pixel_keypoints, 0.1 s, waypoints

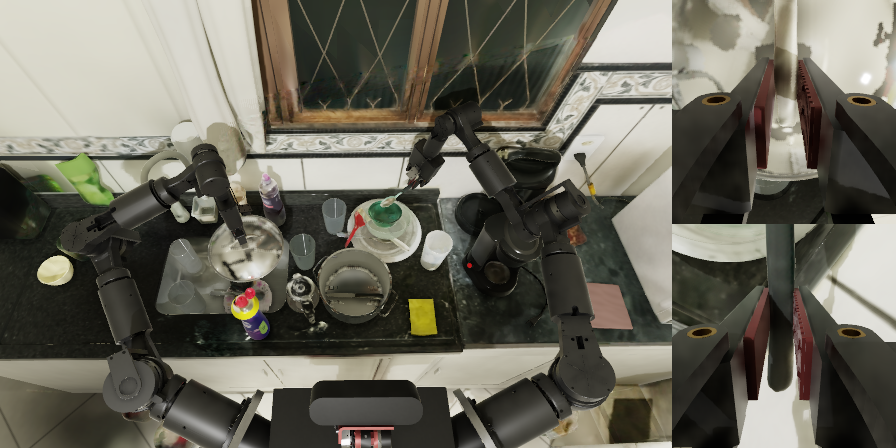R 264 -138 1299, -2 30 95, -60 -77 23, 13. L -280 40 1122, 0 52 85, 44 77 -47, 12. Camera 1227, -1 -52 -86

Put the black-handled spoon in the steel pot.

R584418500578444501574438499 L395488500407524502404516497
